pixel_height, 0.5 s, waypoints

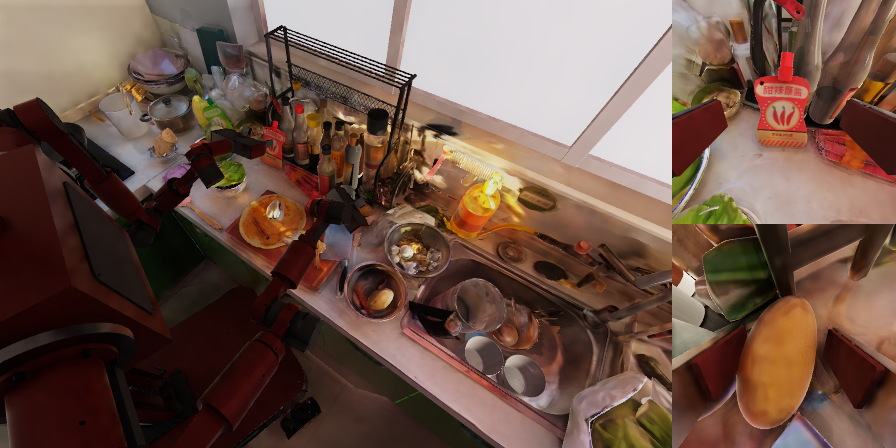R 90 884 652, 49 71 50, 51 23 -83, 62. L -277 737 863, 39 48 78, 89 2 -45, 92. Camera 910, 0 83 56, 100 0 0

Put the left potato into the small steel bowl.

R361211026500501500472
